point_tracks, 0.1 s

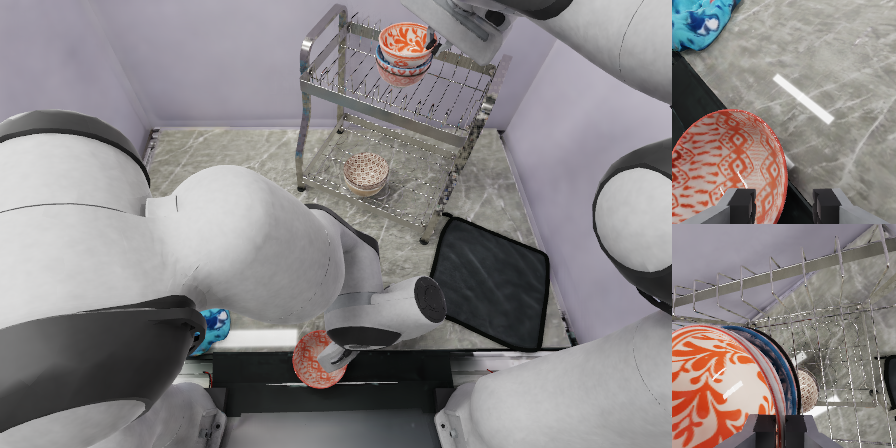R 188 -339 690, -26 34 90, 78 62 -1, 5. L 22 233 753, -42 44 80, 66 -46 60, 31. Camera 856, 2 -51 -86
0: (472.0, -12.2, 0.582)
1: (429.2, 42.4, 0.690)
2: (439.4, 50.4, 0.690)
10: (375.5, 323.2, 0.658)
11: (354.3, 328.0, 0.769)
12: (338.4, 343.8, 0.738)

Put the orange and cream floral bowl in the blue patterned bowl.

0: (472.1, -12.1, 0.582)
1: (430.2, 43.4, 0.690)
2: (438.5, 49.8, 0.690)
10: (374.8, 322.1, 0.657)
11: (353.9, 327.2, 0.768)
12: (337.6, 343.2, 0.737)
